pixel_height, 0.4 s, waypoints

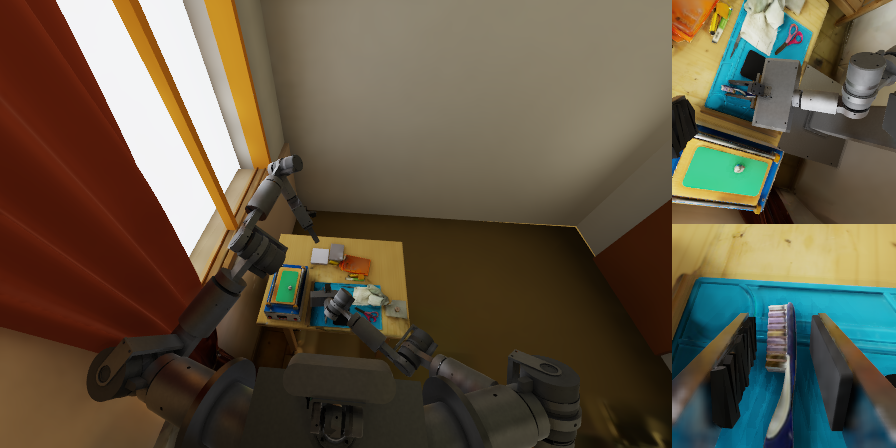R -34 1255 644, -9 69 72, 100 6 6, 27. L -83 859 683, 43 85 -31, 29 -46 -84, 96. Camera 1277, 1 76 65, 100 -1 0

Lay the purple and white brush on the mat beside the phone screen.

R327289033500500500499 L313235418500500500501
